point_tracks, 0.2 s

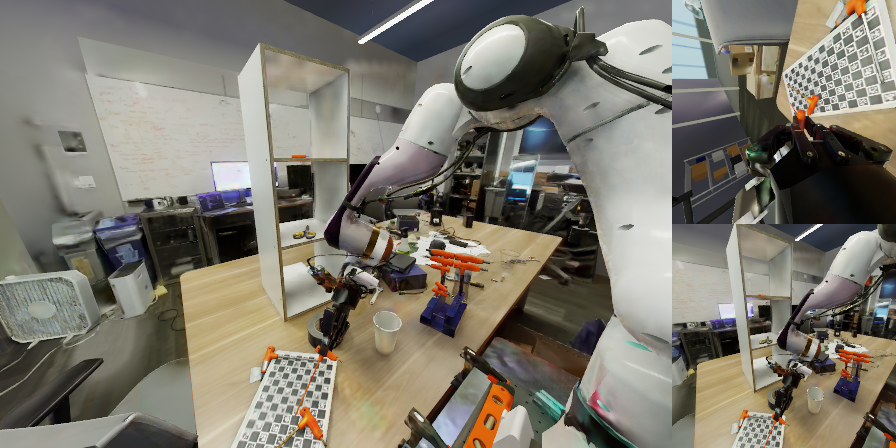R -25 305 511, -40 79 -47, 33 60 73, 13. Camera 602, -1 -96 -28
0: (344.5, 302.6, 0.566)
1: (322.9, 349.2, 0.498)
2: (327.9, 351.4, 0.523)

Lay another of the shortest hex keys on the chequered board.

0: (331.1, 328.6, 0.584)
1: (306.8, 375.4, 0.517)
2: (310.0, 376.8, 0.531)
